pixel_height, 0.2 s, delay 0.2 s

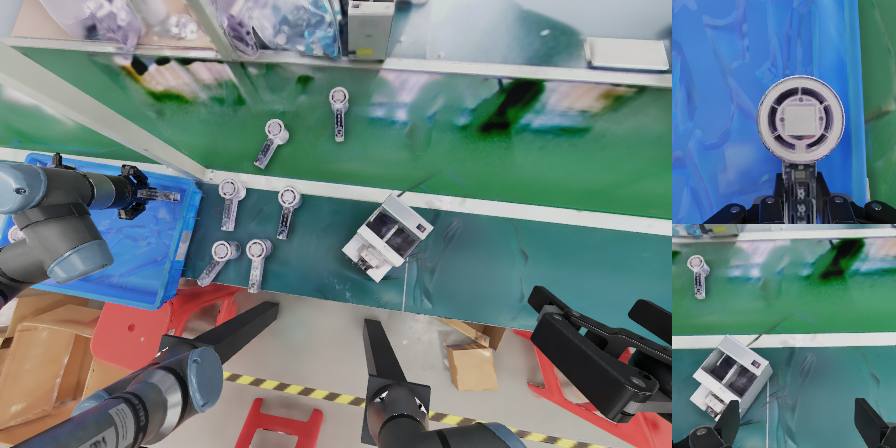R 222 237 -41, 6 88 47, 99 0 -14, 88. L -560 570 173, -21 95 25, 17 -21 96, 26. Camera 654, -6 99 14, 100 7 0

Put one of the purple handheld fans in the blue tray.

L160195053500500500474
